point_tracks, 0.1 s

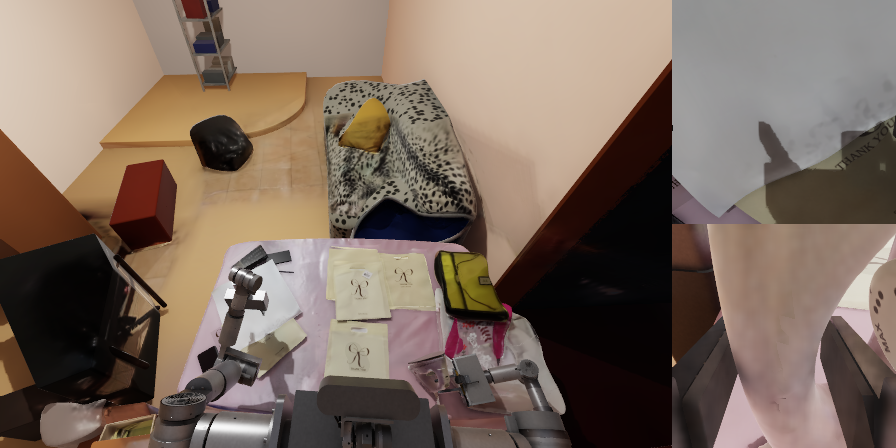R 372 581 1014, -94 30 18, -10 -73 68, 28. L -350 374 1199, -2 67 74, 100 4 -2, 80. Camera 1238, 0 -68 -74
0: (474.4, 379.5, 0.993)
1: (442.5, 393.8, 0.998)
2: (437.7, 378.9, 1.031)
10: (247.1, 299.0, 1.110)
11: (265.0, 312.9, 1.198)
12: (241.5, 311.8, 1.200)

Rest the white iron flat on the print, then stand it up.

0: (474.3, 379.6, 0.994)
1: (443.3, 397.0, 0.993)
2: (436.8, 376.2, 1.038)
10: (247.1, 299.0, 1.110)
11: (265.0, 312.9, 1.198)
12: (241.5, 311.7, 1.200)
